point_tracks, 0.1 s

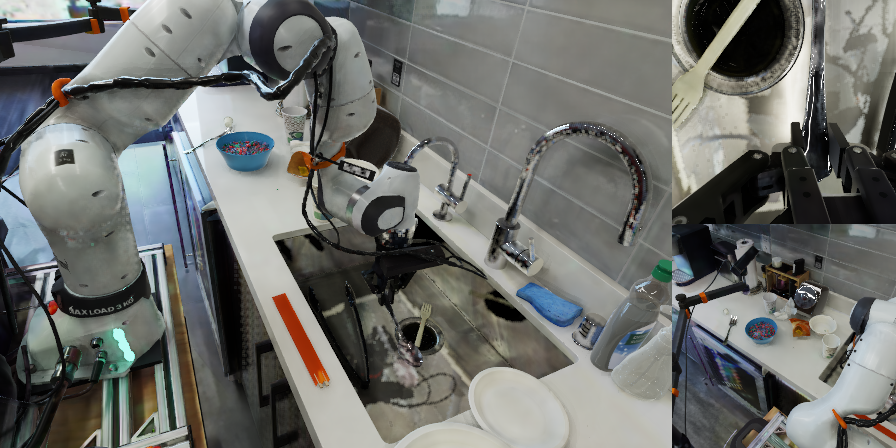R 121 183 1057, -4 88 47, -95 12 -29, 23. Camera 798, 6 -82 -57
0: (390.6, 257.2, 1.001)
1: (394.0, 297.6, 1.064)
2: (377.8, 300.6, 1.051)

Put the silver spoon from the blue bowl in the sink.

0: (392.6, 261.5, 1.015)
1: (392.2, 301.5, 1.075)
2: (384.9, 303.2, 1.068)
